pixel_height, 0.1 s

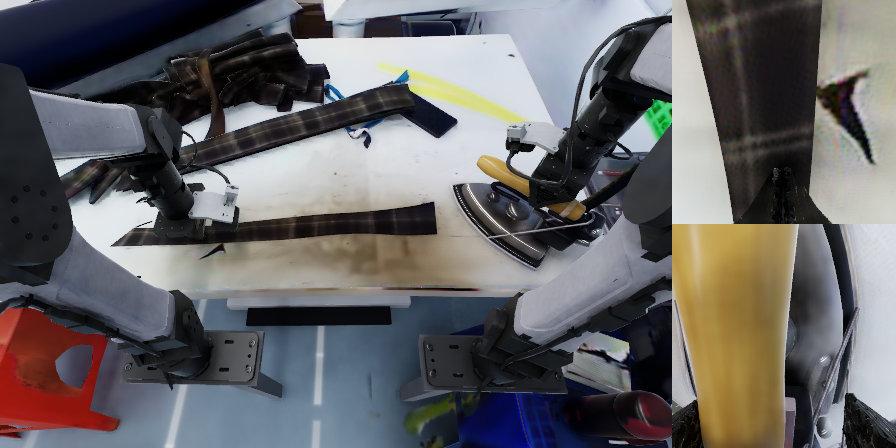R 350 467 340, -1 100 -1, 62 1 78, 64. L -270 548 303, 1 100 -6, 4 -6 -100, 4. Camera 562, -1 86 51, 100 2 0

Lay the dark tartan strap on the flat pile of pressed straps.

R554167158500496500501 L196228024505499501540
